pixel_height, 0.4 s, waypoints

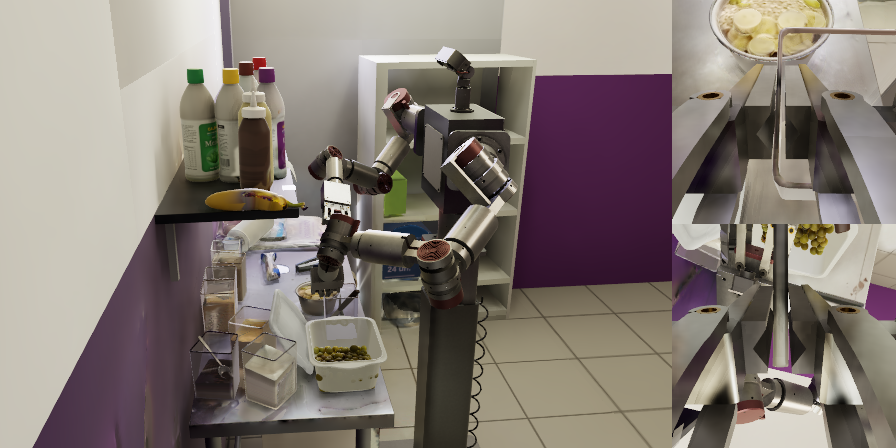R 4 621 1593, 3 47 -88, 96 24 16, 8. L -32 765 1539, -6 64 77, 99 -3 10, 5. Camera 891, 0 34 94, 100 0 0

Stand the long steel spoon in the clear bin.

R342246271480512471492 L325293124501500500495
